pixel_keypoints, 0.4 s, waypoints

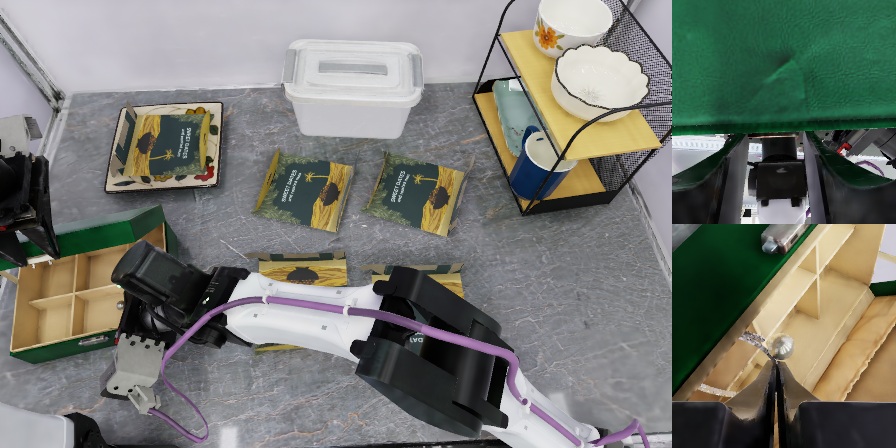R -304 106 665, -78 25 57, -62 -41 -67, 3. L -370 31 555, 2 48 88, 97 -21 10, 34. Camera 707, -1 -49 -87

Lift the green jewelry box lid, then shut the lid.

R340587508302612508290606513 L136461500210534497193539503
